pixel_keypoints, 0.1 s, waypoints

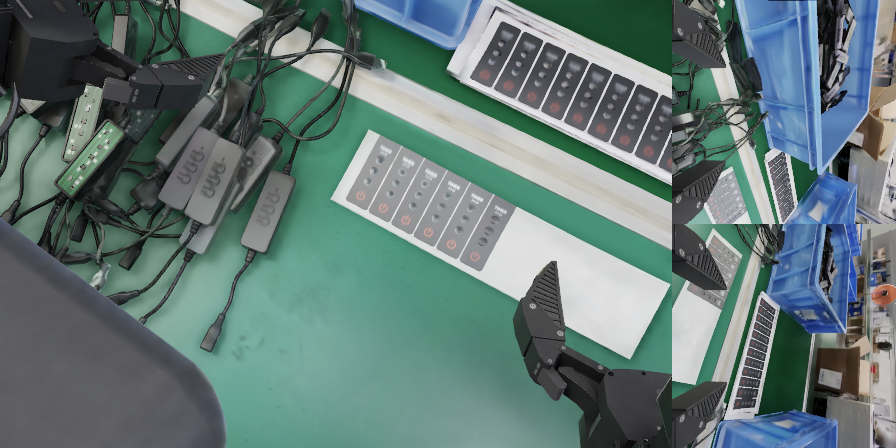R 220 33 640, 9 -70 71, 99 13 1, 108. L -119 -171 704, 68 -24 69, 62 70 -36, 108. Camera 750, 1 -24 -97

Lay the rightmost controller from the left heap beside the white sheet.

R836704474686552486841532507 L260196461421296478338168490
